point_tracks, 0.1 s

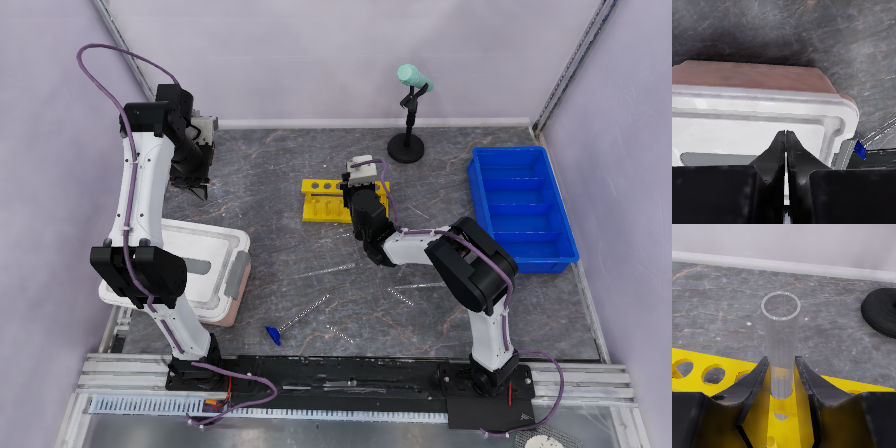R 41 -118 1018, -15 -82 55, 99 -14 5, 18. L -286 -67 881, 6 27 96, 99 7 -8, 0. Camera 967, -4 -50 -87
0: (361.1, 215.7, 0.952)
1: (344.9, 177.7, 1.017)
2: (359.8, 175.6, 1.019)
10: (180.1, 170.9, 0.766)
11: (208.1, 193.3, 0.880)
12: (199.1, 192.7, 0.882)

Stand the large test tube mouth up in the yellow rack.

0: (361.1, 215.7, 0.952)
1: (345.3, 177.6, 1.017)
2: (359.5, 175.7, 1.019)
10: (180.1, 171.0, 0.765)
11: (208.1, 193.3, 0.880)
12: (199.2, 192.7, 0.882)
